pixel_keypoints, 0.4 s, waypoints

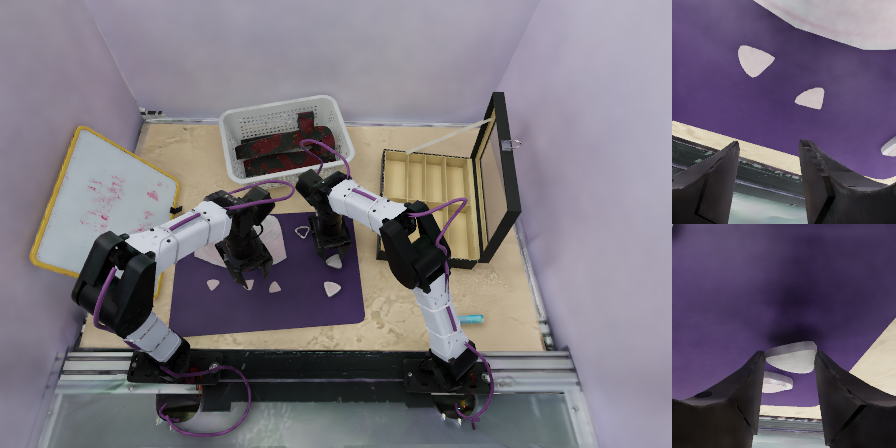R -10 81 1057, -3 50 87, 97 -19 14, 38. L -193 125 968, -5 50 86, 83 -46 31, 44. Camera 990, 4 -49 -87

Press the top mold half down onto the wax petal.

R495539448486574453504568452 L413546500432567501406590499
